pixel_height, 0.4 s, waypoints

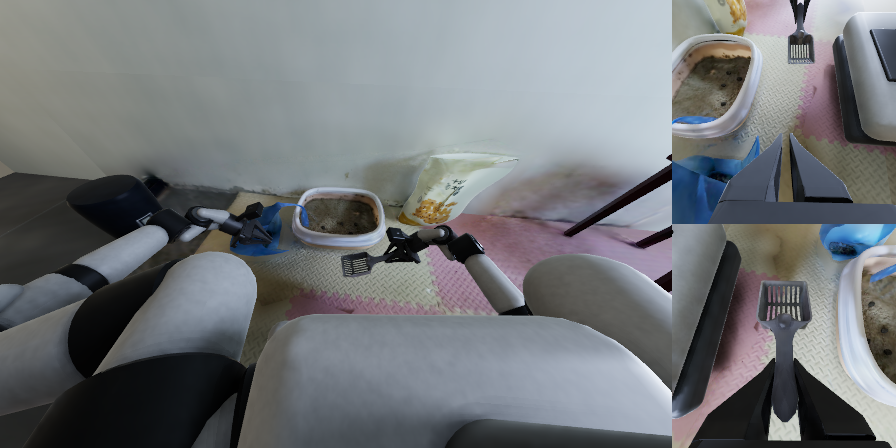R 183 541 360, -67 74 -4, -9 -3 100, 21. L -210 470 377, 73 68 6, 7 1 -100, 9. Base. Camera 753, 1 72 69, 100 -1 0

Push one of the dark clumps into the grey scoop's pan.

R387258212500500500479 L268240283500500500499 B519496501
